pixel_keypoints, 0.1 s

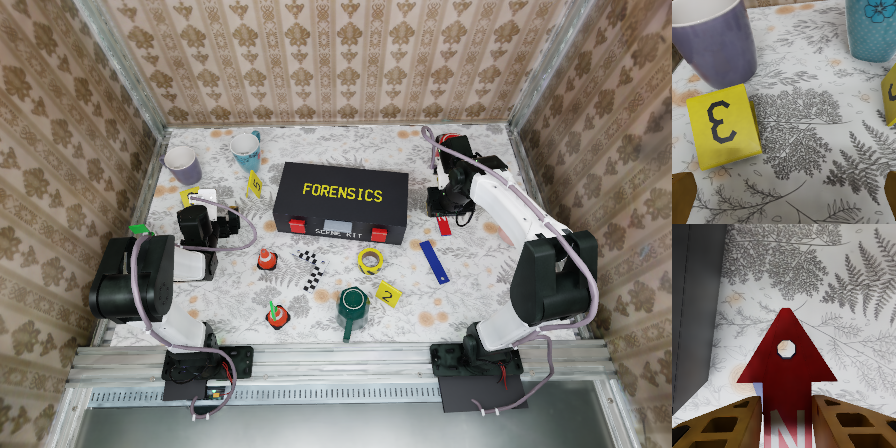R 259 -34 919, 0 25 97, 100 -7 1, 23. L -333 -34 994, -18 -53 83, 98 -6 17, 93. Camera 901, -1 -51 -86

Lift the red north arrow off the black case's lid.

R628455520605473519619473519 L371518500
